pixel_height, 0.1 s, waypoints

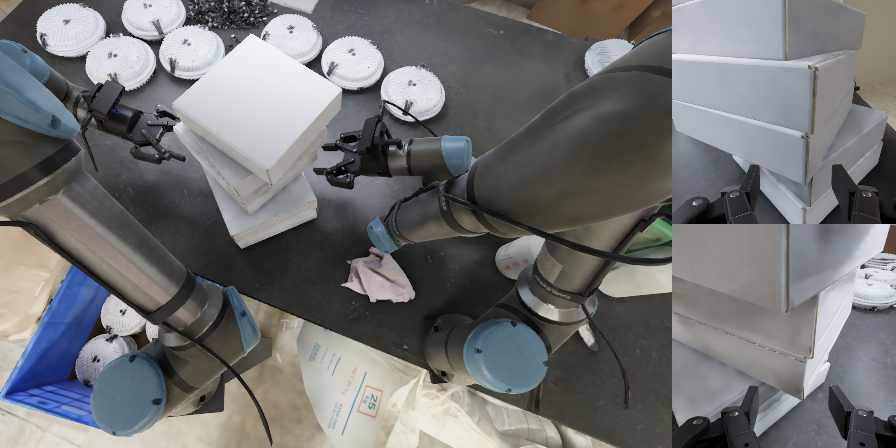R -6 638 376, -86 44 24, 26 0 96, 63. L -320 639 403, 93 25 -26, -27 0 -96, 63. Camera 765, 4 95 32, 100 -4 0

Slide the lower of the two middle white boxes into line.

R315158128499500500479 L194147128500500501478
